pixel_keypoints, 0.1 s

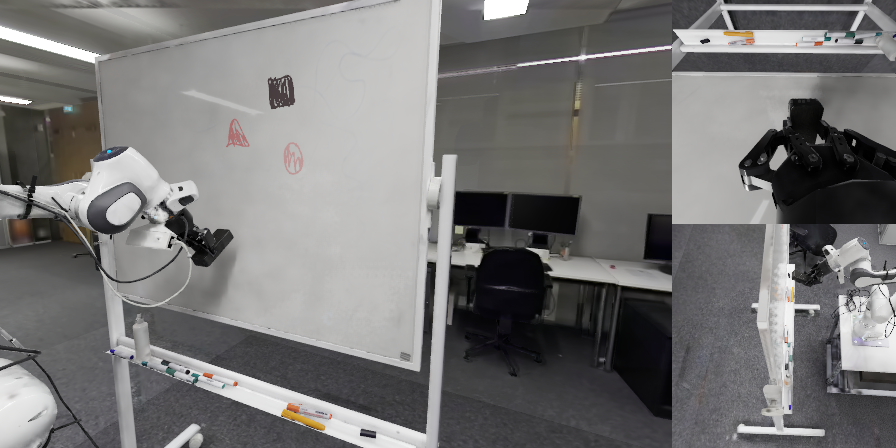R -358 74 906, 28 65 71, -92 -5 40, 44. Camera 705, 1 -99 -16

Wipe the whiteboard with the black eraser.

R325460467362496493355495476
